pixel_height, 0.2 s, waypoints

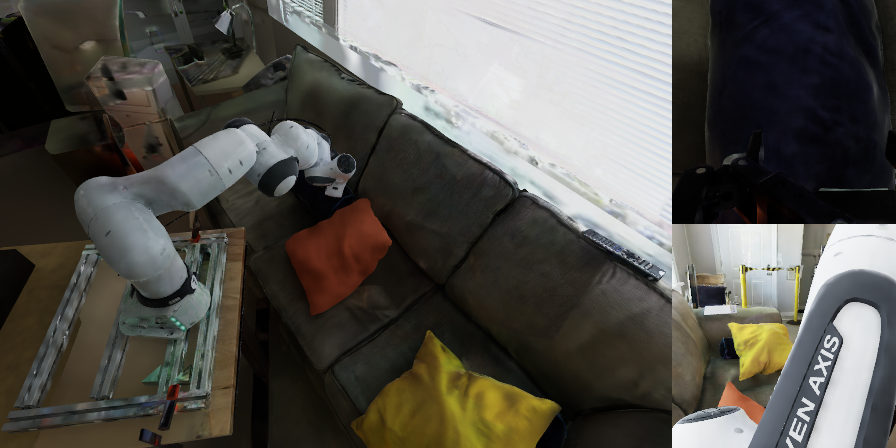R -31 1027 1048, -20 82 54, 80 -19 57, 88. Camera 1353, 0 78 63, 100 0 0

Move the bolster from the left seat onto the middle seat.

R329185313500499500499
